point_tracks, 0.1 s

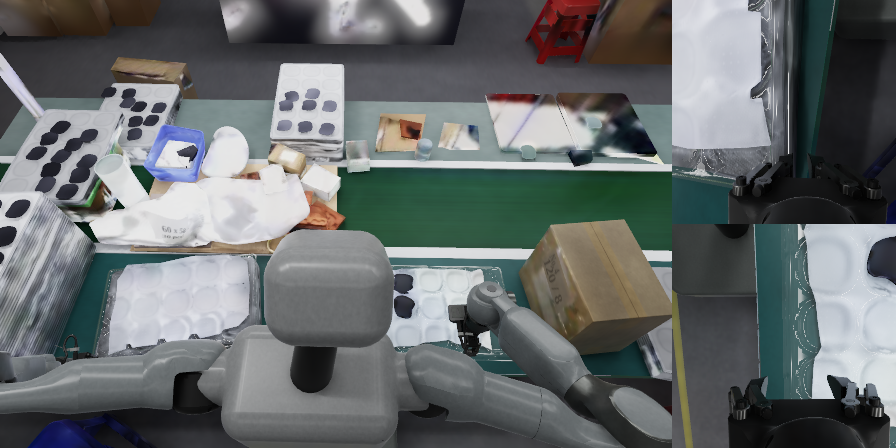R 377 351 1222, 7 56 83, 1 -83 56, 70. L -701 431 1252, 5 23 97, 12 96 -23, 18. Camera 1340, 0 -55 -83
0: (471.7, 328.4, 1.122)
1: (466.0, 357.8, 1.197)
2: (461.0, 327.7, 1.247)
10: (79.1, 370.5, 1.135)
11: (104.9, 372.5, 1.248)
12: (105.0, 359.3, 1.257)

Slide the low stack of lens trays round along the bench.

0: (471.7, 328.4, 1.122)
1: (466.1, 357.9, 1.197)
2: (461.0, 327.6, 1.247)
10: (76.2, 361.5, 1.142)
11: (101.4, 363.6, 1.255)
12: (101.8, 349.9, 1.264)
